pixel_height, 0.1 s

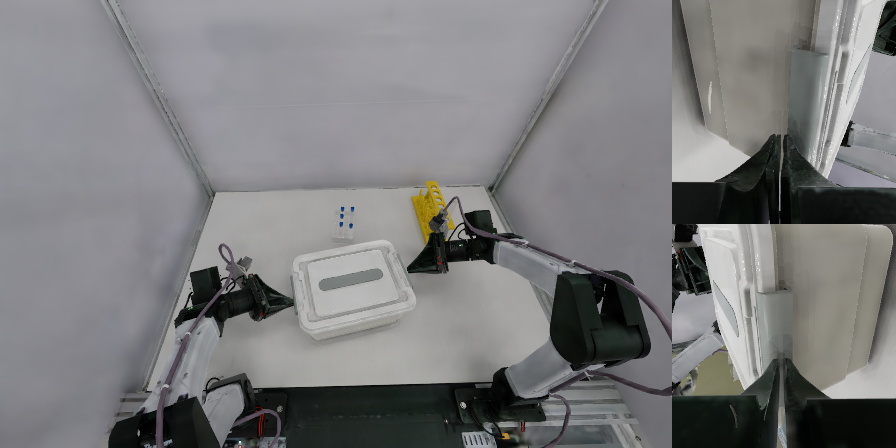R 195 654 382, -91 38 15, 40 92 7, 0. L -136 666 297, 74 42 52, 40 -90 15, 0. Camera 802, -1 77 63, 100 2 0

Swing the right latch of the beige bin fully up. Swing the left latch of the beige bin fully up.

R411267148500499501500 L287295148505502499500
